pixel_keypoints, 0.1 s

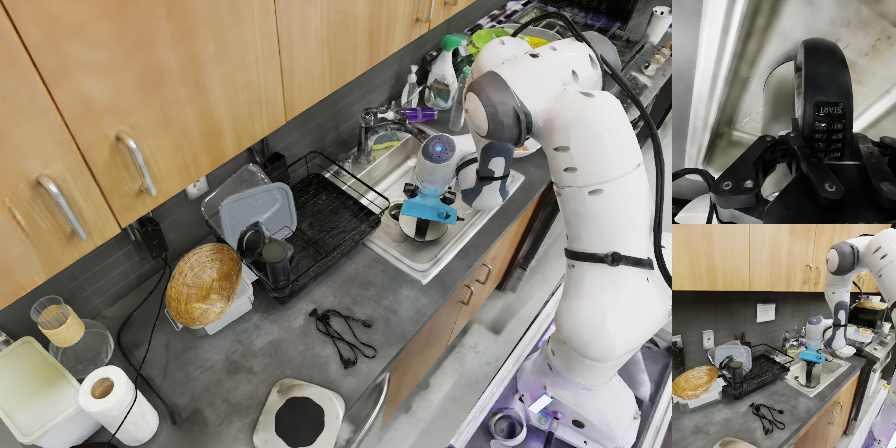R 256 -58 1347, 11 30 95, -96 -21 18, 41. Camera 1052, 0 -65 -76

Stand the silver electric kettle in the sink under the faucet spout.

R596450516597476516587472512
